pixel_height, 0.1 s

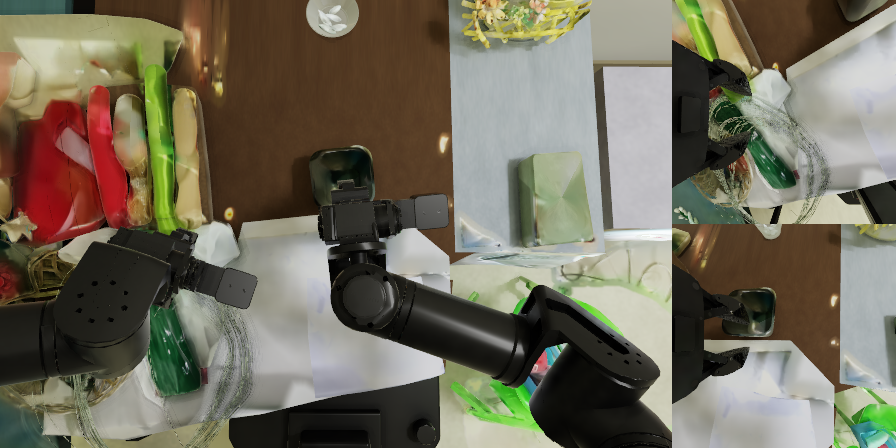R 21 774 110, -2 98 21, 10 21 -97, 45. L -267 748 0, -20 98 -5, -30 -11 -95, 69. Camera 852, 0 99 11, 100 0 0

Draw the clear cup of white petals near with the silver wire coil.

R346209074500500500499 L180270099500501500499
